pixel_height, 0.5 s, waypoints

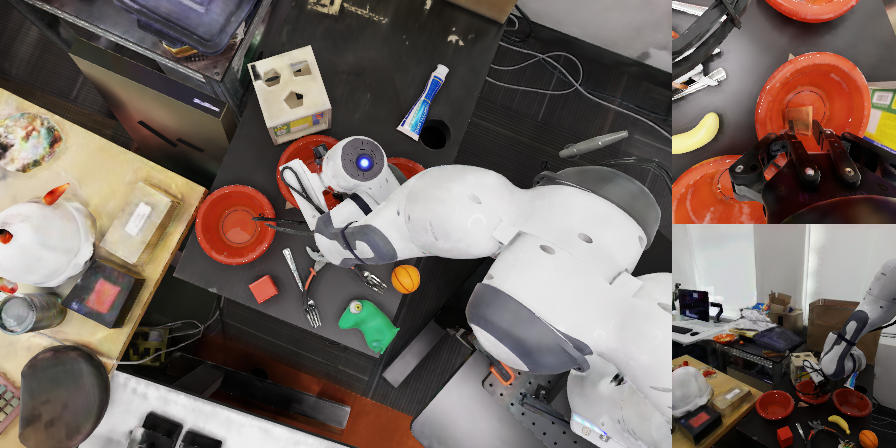R -15 1099 216, -19 98 9, -45 -17 88, 32. Camera 1144, 1 99 11, 100 -1 0

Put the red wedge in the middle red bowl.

R323178042501502504512
